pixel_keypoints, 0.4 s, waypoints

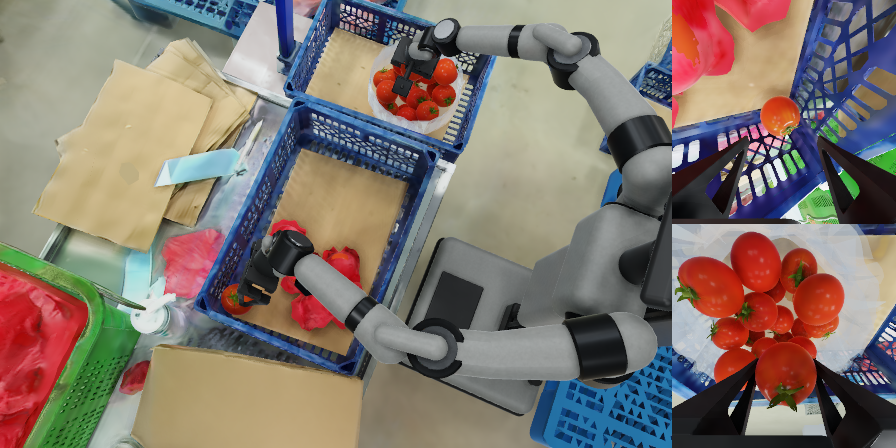R 202 -408 1413, 4 9 99, -91 -40 8, 63. L -179 129 1116, -48 55 68, -14 72 -68, 83. Camera 1448, 0 -25 -97

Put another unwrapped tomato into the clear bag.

R581241500590277500563261500 L438545505408621506421557507
